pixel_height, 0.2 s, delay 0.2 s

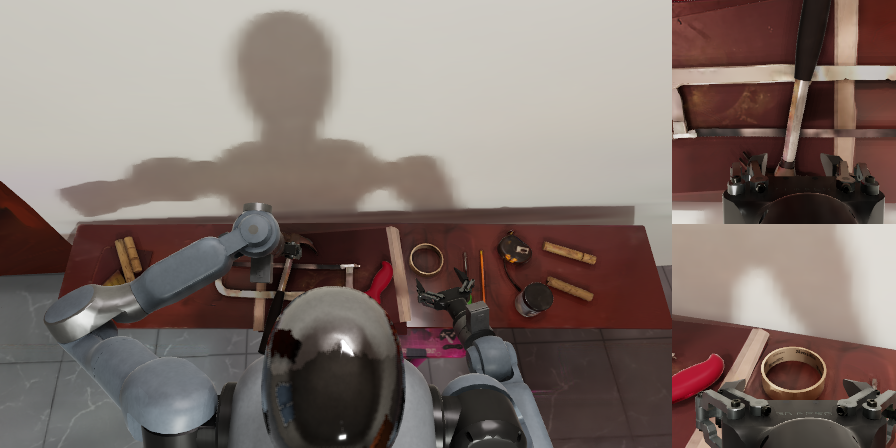R 276 1225 432, -24 51 83, 96 1 28, 103. L -110 1197 466, 11 97 22, -99 10 6, 61. Camera 1269, 2 91 42, 100 -2 0

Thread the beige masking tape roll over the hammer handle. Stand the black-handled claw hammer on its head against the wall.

R434273037500501500500 L287254070502516511499
